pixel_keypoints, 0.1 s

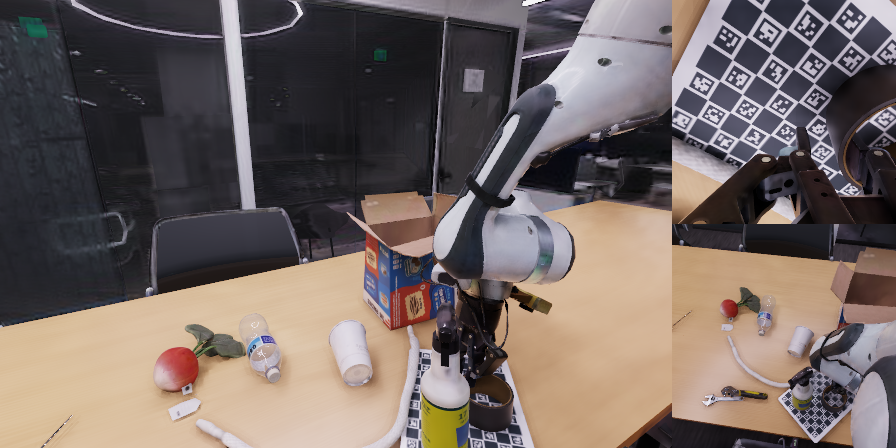R 237 281 607, -10 97 21, 33 23 -92, 31. Camera 501, -2 -96 -29

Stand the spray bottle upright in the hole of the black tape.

R641627490620705487637728495
